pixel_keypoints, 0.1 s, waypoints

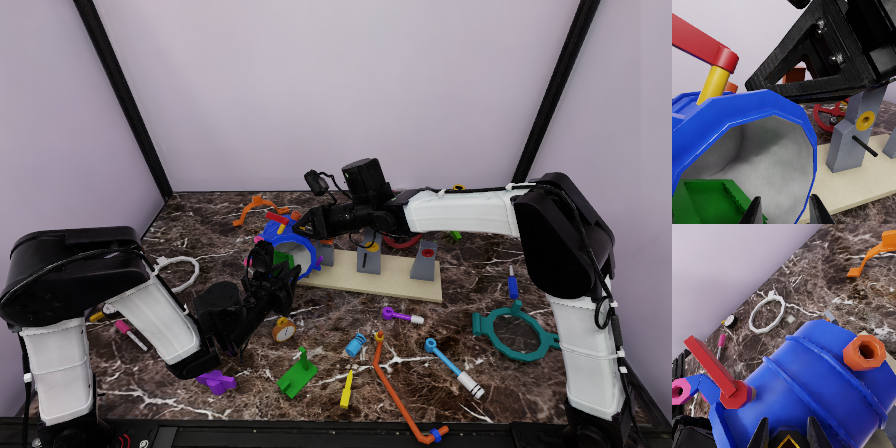R -77 8 712, -87 18 47, 46 -8 88, 22. L -95 93 689, 49 -55 67, 86 23 -45, 30. Camera 634, -2 -76 -65

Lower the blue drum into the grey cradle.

R514489497463505512467504485 L421637471474581458453567470
